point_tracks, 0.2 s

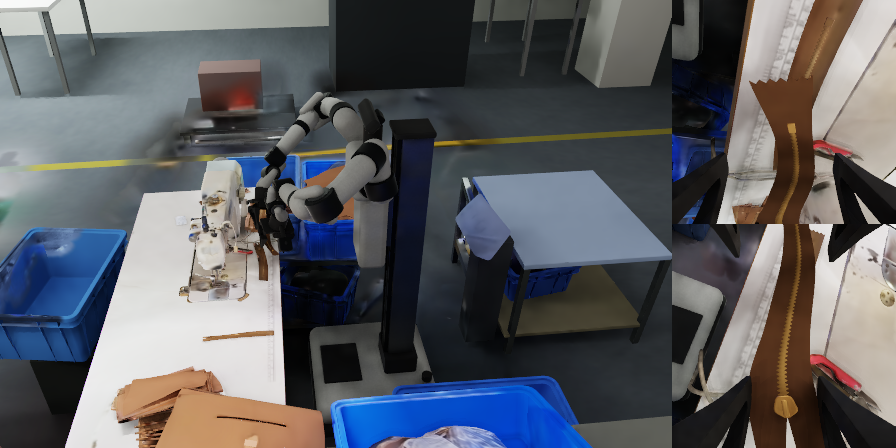R -253 9 2048, 1 100 -8, -88 -3 -47, 41. L -215 65 1971, -28 70 66, -90 5 -43, 66. Base. Camera 1245, 0 -83 -56
0: (263.0, 192.1, 2.057)
1: (271.2, 226.7, 2.062)
2: (254.6, 226.2, 2.033)
10: (279.3, 218.1, 1.892)
11: (259.4, 244.4, 1.952)
12: (283.7, 242.8, 1.989)
base: (0.000, 0.000, 0.000)

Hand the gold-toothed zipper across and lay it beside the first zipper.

0: (262.8, 191.8, 2.056)
1: (270.2, 226.5, 2.059)
2: (255.3, 226.0, 2.032)
10: (279.1, 217.8, 1.892)
11: (258.8, 244.0, 1.952)
12: (283.5, 242.5, 1.989)
